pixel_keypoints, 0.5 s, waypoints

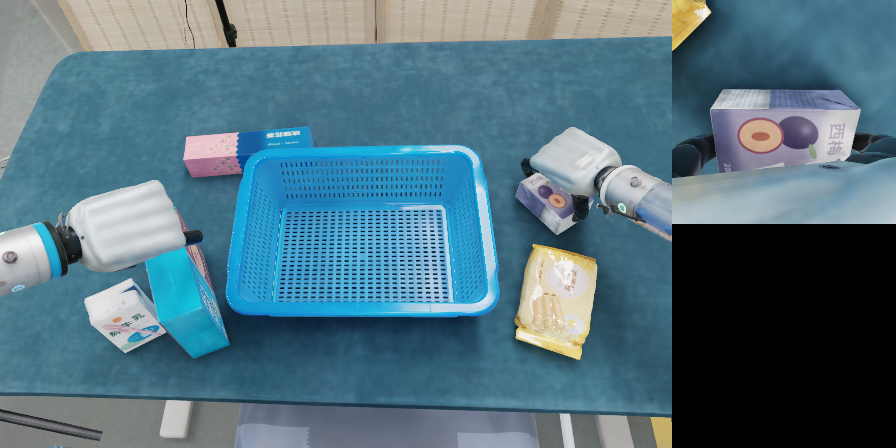R 336 -44 809, 7 52 85, -55 -69 46, 83, tips -11 81 132, -20 150 140, -24 80 87, -36 83 68, -53 81 63. L -219 33 649, -4 37 93, 92 -35 18, 59, tips 4 85 127, 19 135 143, 23 75 89, 35 81 71, 51 82 61. Camera 712, -7 -54 -84

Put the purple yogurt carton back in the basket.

R752355455741454475710416450t500499501i500500500 L292483501358522502289558499t500501499i500499500
